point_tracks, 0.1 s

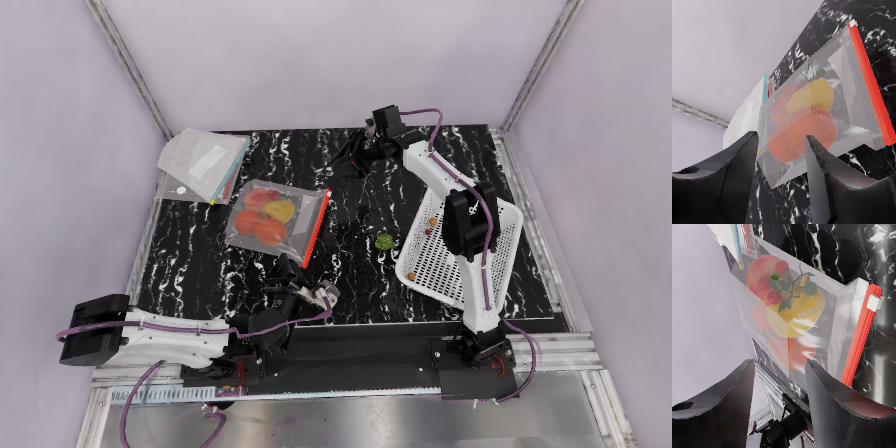R 0 -155 1008, -76 5 64, 56 55 62, 35. L -105 88 838, 24 -83 50, 58 54 61, 35. Camera 954, 0 -51 -86
0: (372.1, 160.1, 0.931)
1: (330.2, 160.8, 0.991)
2: (341.5, 173.8, 1.025)
10: (273.0, 312.6, 0.777)
11: (297.9, 268.3, 0.855)
12: (282.1, 256.7, 0.821)

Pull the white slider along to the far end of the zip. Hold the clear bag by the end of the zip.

0: (374.8, 157.7, 0.917)
1: (331.8, 158.6, 0.975)
2: (343.0, 171.9, 1.010)
10: (272.9, 312.6, 0.777)
11: (297.9, 268.3, 0.855)
12: (282.0, 256.7, 0.821)
